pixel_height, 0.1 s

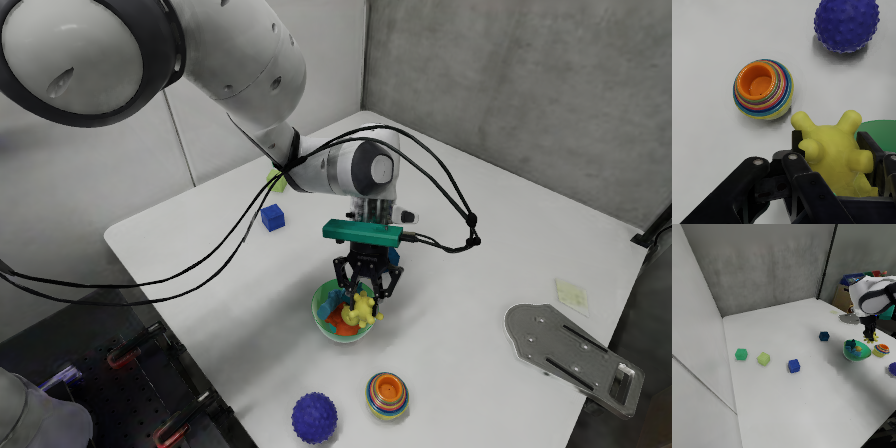R 69 589 382, -5 82 -58, -91 20 36, 43. Camera 750, 2 69 72, 100 -2 0

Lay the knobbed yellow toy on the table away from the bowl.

R384313152500499491460
